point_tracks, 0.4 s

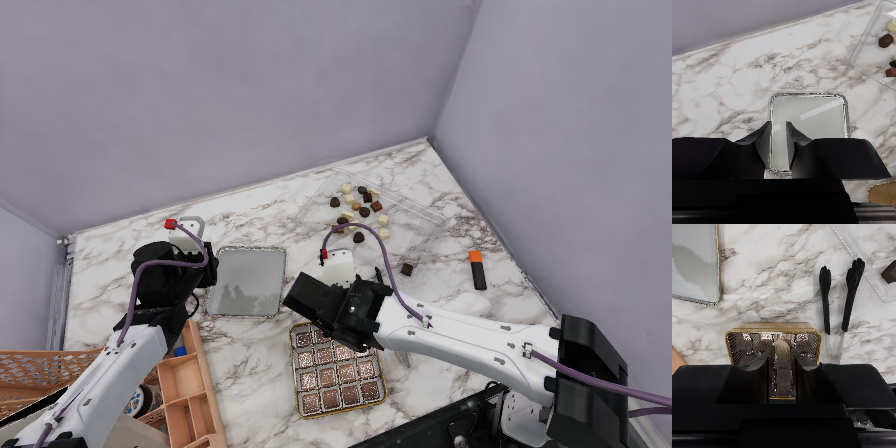R 5 197 649, -10 9 99, 98 -15 11, 23. L -296 84 725, 1 -45 90, 100 1 -1, 26. Camera 756, -1 -52 -85
0: (346.3, 333.4, 0.530)
1: (328.3, 320.2, 0.647)
2: (348.8, 316.5, 0.651)
10: (185.8, 293.5, 0.617)
11: (218.6, 260.4, 0.724)
12: (198.8, 260.2, 0.725)

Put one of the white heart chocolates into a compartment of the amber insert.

0: (345.8, 340.3, 0.543)
1: (335.2, 324.2, 0.661)
2: (344.4, 322.5, 0.663)
10: (185.9, 293.5, 0.617)
11: (218.6, 260.3, 0.724)
12: (198.7, 260.1, 0.725)
